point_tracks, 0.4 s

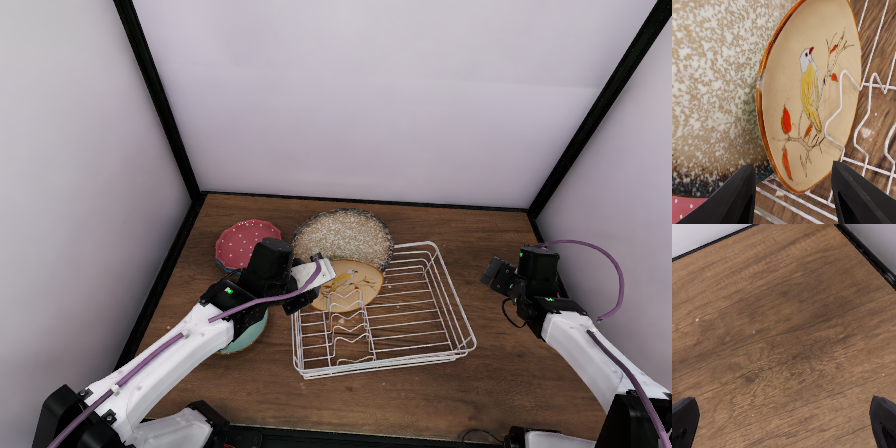R 421 127 850, 26 -11 96, 88 44 -18, 88. L -54 122 775, 47 -1 88, 45 86 -23, 39. Camera 859, 2 -67 -74
0: (523.7, 291.6, 0.734)
1: (489.6, 266.3, 0.860)
2: (533.0, 287.4, 0.840)
10: (277.6, 289.0, 0.669)
11: (317.3, 291.6, 0.768)
12: (305.6, 267.3, 0.782)

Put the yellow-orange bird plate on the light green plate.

0: (523.7, 291.6, 0.734)
1: (489.7, 266.3, 0.859)
2: (533.0, 287.4, 0.840)
10: (280.1, 282.4, 0.668)
11: (319.3, 281.9, 0.769)
12: (306.5, 257.7, 0.779)
